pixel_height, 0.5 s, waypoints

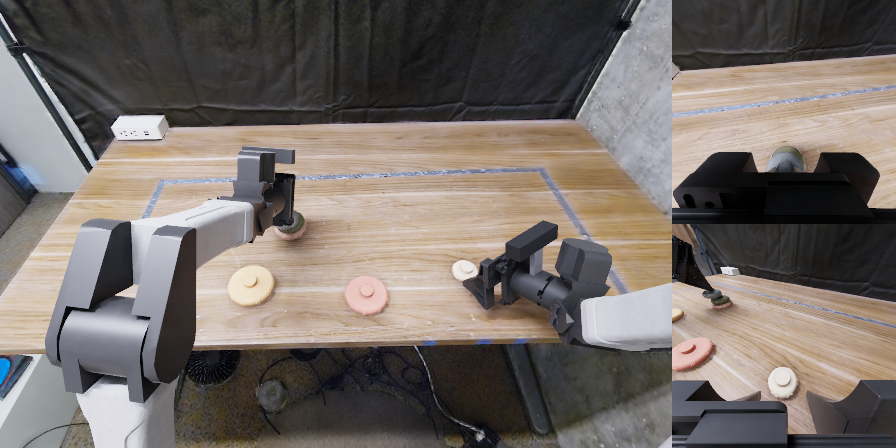R 282 598 407, -48 40 78, 85 -1 52, 69. L -122 550 542, 11 56 82, 99 0 -13, 23. Camera 626, -1 73 68, 100 1 0

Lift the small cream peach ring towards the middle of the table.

R471273018498496500501 L286208080502501500477
